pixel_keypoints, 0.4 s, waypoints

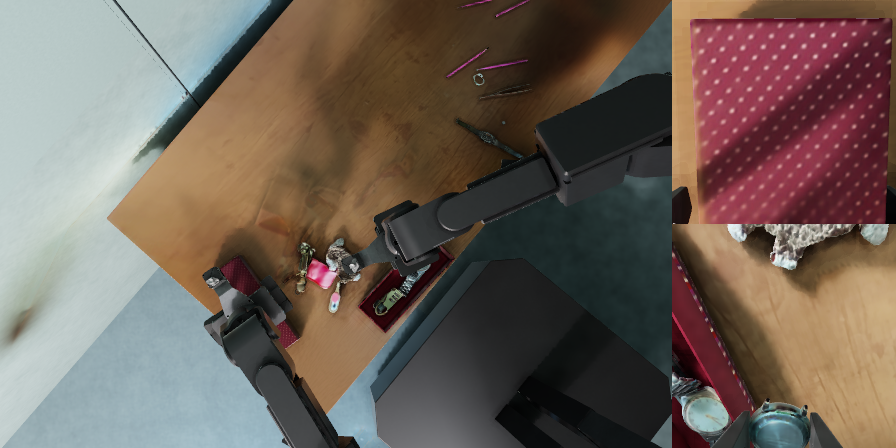R 103 31 922, -4 11 99, -44 -90 8, 27. L -154 137 956, -19 -19 96, 81 -58 5, 86. Camera 981, 0 -9 -100

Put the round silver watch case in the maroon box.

R566614480563628483546602482 L415655500438590500386645500
